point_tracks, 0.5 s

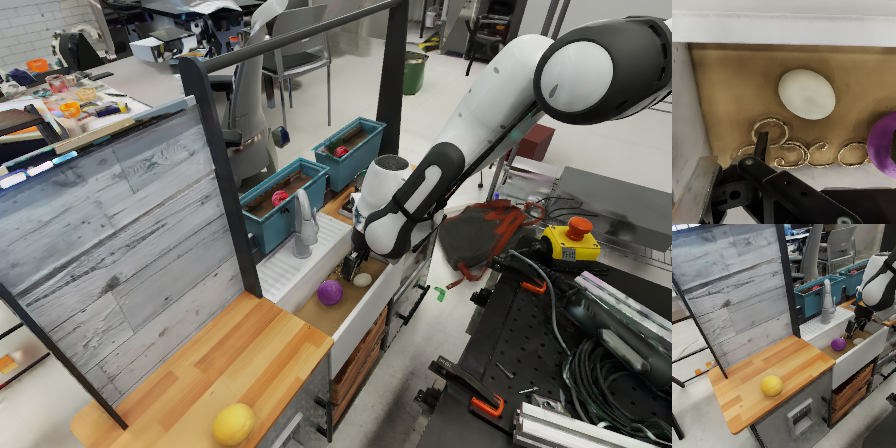R 52 121 981, -17 71 68, -52 52 -68, 88. Camera 686, 0 -76 -65
0: (366.2, 238.7, 0.900)
1: (365.5, 258.1, 1.018)
2: (345.3, 283.1, 0.945)

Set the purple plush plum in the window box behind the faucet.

0: (348.2, 240.9, 0.833)
1: (345.0, 260.3, 0.952)
2: (326.2, 289.4, 0.874)
